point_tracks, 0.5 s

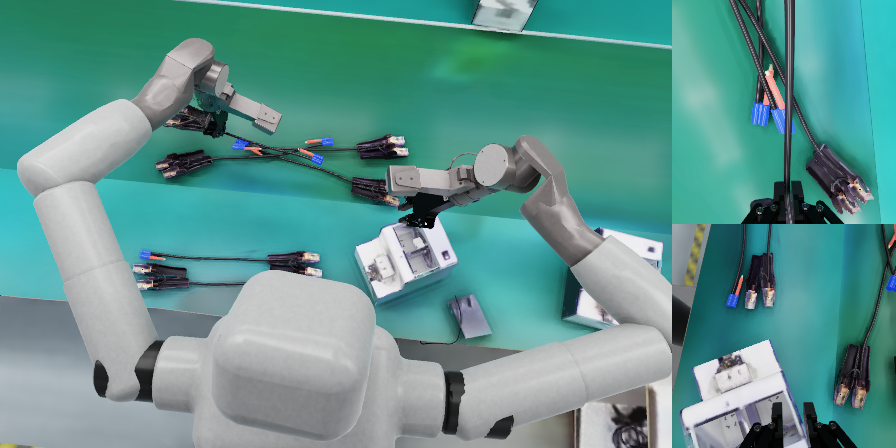R 132 -20 1059, -51 27 81, -2 -95 30, 17. L -260 -211 1242, -8 27 96, -34 90 -28, 6. Camera 1217, 1 -31 -95
0: (446.9, 194.3, 0.961)
1: (405.2, 223.1, 1.053)
2: (404.0, 204.6, 1.064)
10: (213.3, 104.5, 1.126)
11: (218.3, 134.9, 1.238)
12: (222.8, 125.3, 1.245)

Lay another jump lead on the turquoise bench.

0: (446.9, 194.3, 0.961)
1: (405.2, 223.1, 1.053)
2: (404.0, 204.5, 1.064)
10: (209.5, 138.5, 1.111)
11: (214.3, 164.5, 1.224)
12: (217.2, 156.5, 1.229)
